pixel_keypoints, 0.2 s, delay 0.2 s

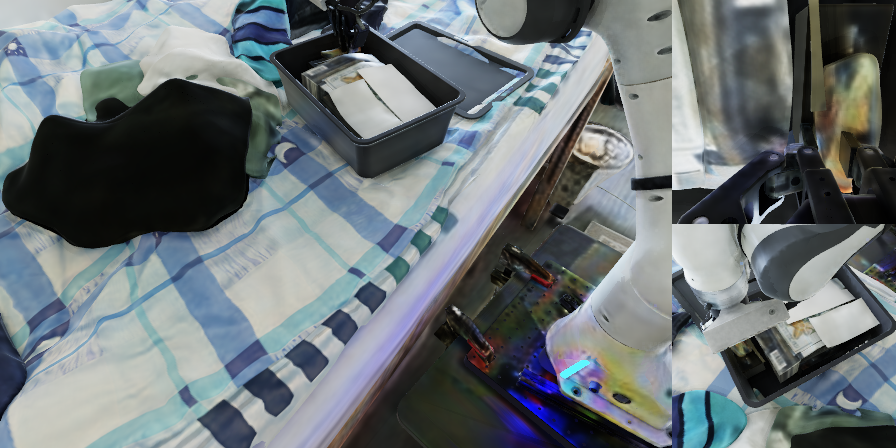R 28 -383 963, 4 64 77, -50 -65 57, 22. Camera 563, -3 -64 -76

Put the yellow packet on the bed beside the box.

R513163495516249501512244488
